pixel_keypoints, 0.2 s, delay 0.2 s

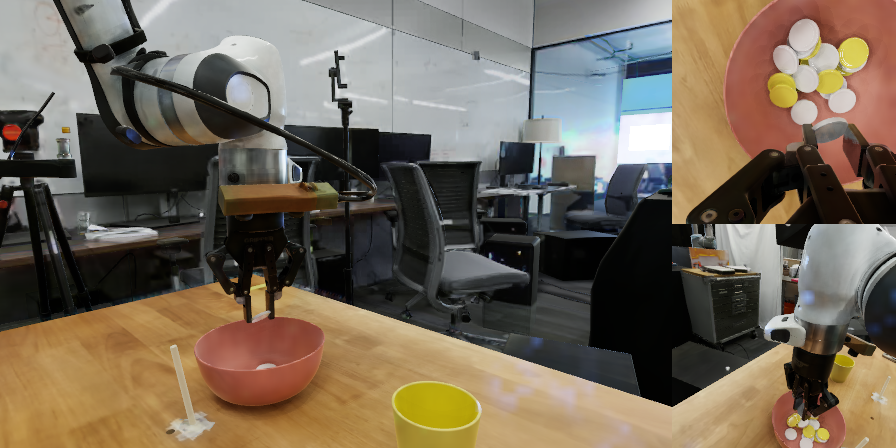R -105 119 577, 1 99 15, -91 7 -40, 28. Camera 296, -2 -99 -14

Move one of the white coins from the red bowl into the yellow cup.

R418489498430618487416621506
